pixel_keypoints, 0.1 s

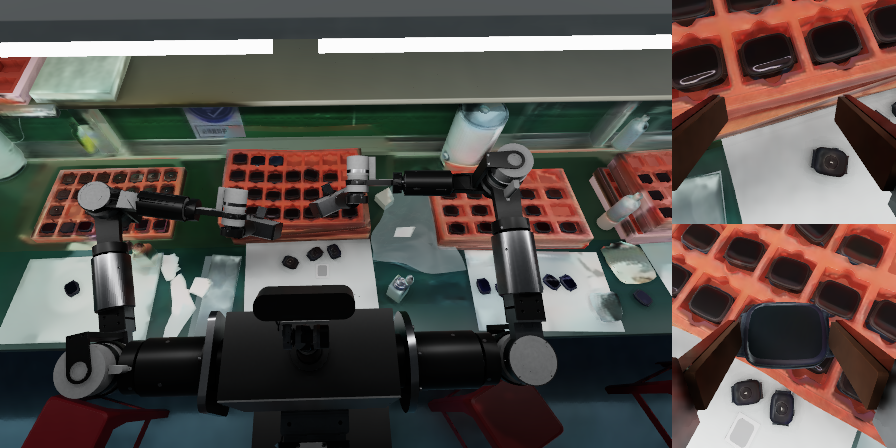R -37 -71 1250, -31 -3 95, 87 -41 27, 52. L -219 -4 1247, 13 -8 99, 97 22 -11, 61. Camera 1271, 1 -49 -87

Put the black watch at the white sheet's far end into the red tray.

R506446520490451525507445517 L426529503449527502428519503
